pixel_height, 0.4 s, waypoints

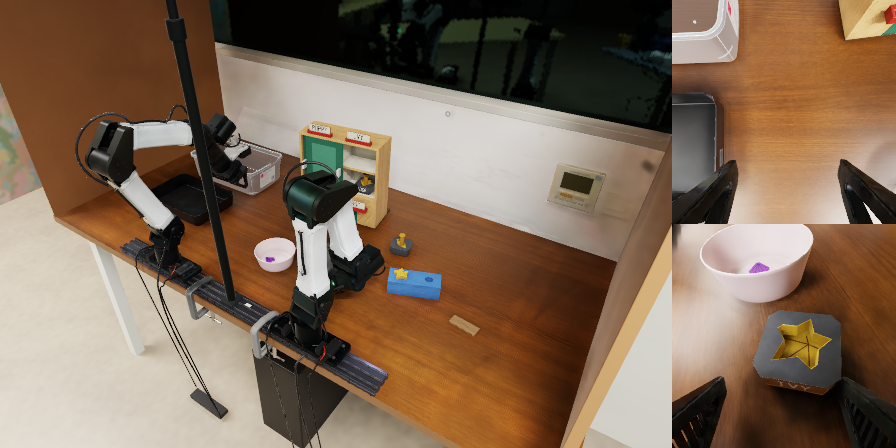R -63 878 992, -58 54 62, 76 8 65, 81. L -314 739 1290, 28 87 41, 82 0 -57, 70. Camera 901, 0 57 82, 100 1 0

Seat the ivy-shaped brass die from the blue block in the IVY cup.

R325272045499510493501 L236182162500500500499
